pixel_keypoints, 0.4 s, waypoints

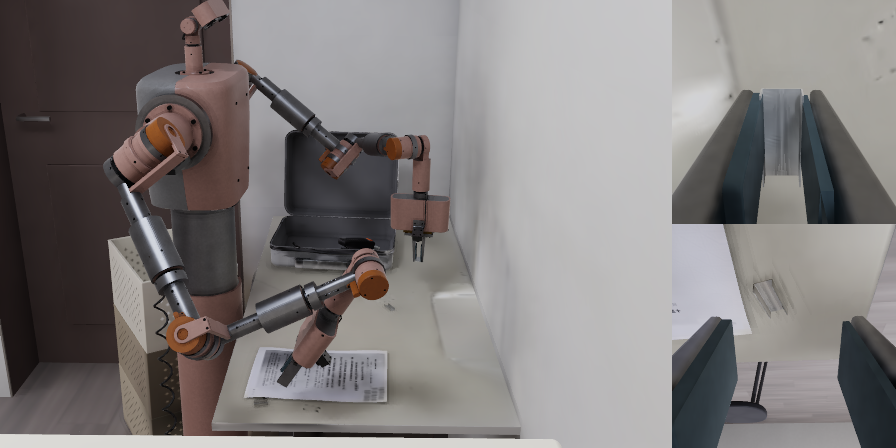R -97 295 1522, -53 78 35, -10 35 -93, 33. L 211 81 1980, 0 94 34, -98 -7 20, 11. Camera 879, 0 -94 -34

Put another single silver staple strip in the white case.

R482657500453714498449733502 L582478500578545499585545500
